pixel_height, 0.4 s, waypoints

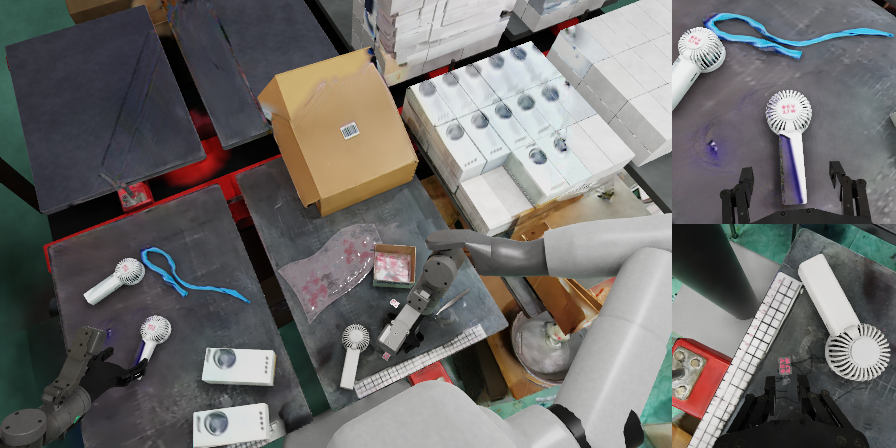R 123 995 187, -30 86 -42, -80 0 59, 21. L -436 964 156, 18 76 62, 96 0 -28, 72. Camera 1043, 0 90 43, 100 0 0

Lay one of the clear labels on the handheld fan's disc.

R387356018513496490501 L126358079
